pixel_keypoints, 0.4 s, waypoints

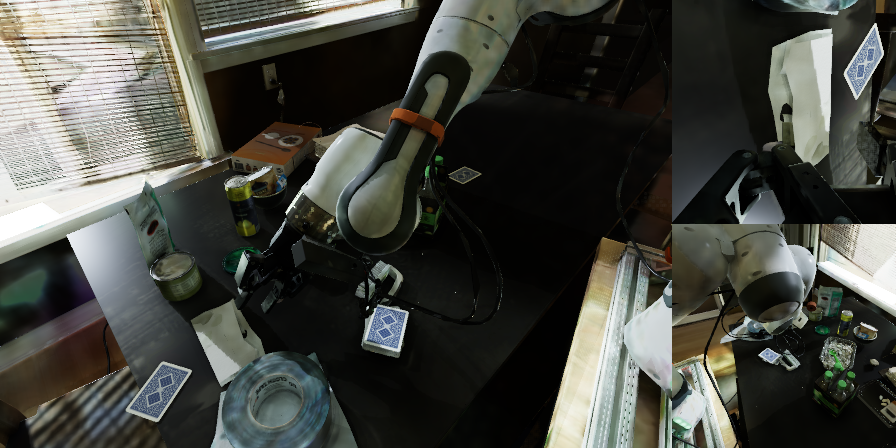R -141 139 619, -56 79 23, -67 -28 -69, 51. Camera 554, -5 -79 -61

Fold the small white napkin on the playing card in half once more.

R442484393446579445384579405
